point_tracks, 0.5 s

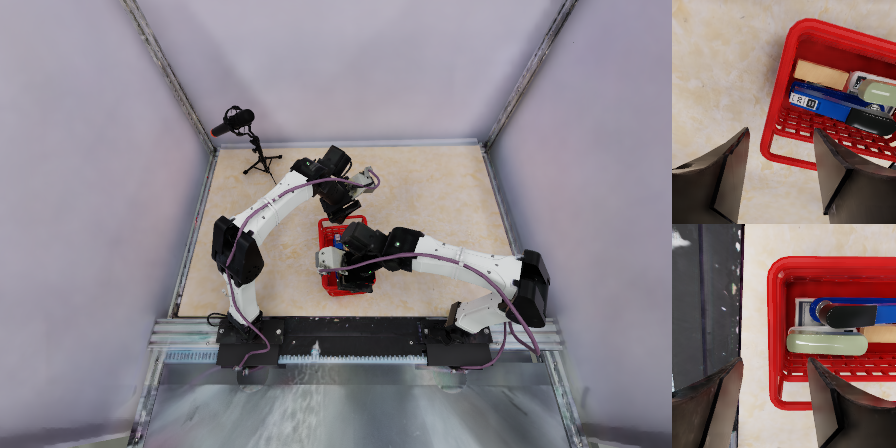R 43 154 832, -51 46 73, -8 -87 49, 55. L 8 -36 929, 43 29 85, 33 83 -45, 54. Camera 973, -3 -49 -87
0: (378.4, 264.3, 0.745)
1: (353.0, 293.4, 0.814)
2: (350.2, 267.3, 0.851)
10: (320.0, 198.0, 0.826)
11: (342.7, 222.4, 0.912)
12: (334.7, 202.8, 0.946)

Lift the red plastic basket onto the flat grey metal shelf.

0: (377.5, 264.5, 0.745)
1: (351.9, 293.5, 0.813)
2: (348.9, 267.2, 0.850)
10: (321.7, 193.0, 0.847)
11: (342.8, 222.0, 0.922)
12: (340.6, 201.7, 0.959)
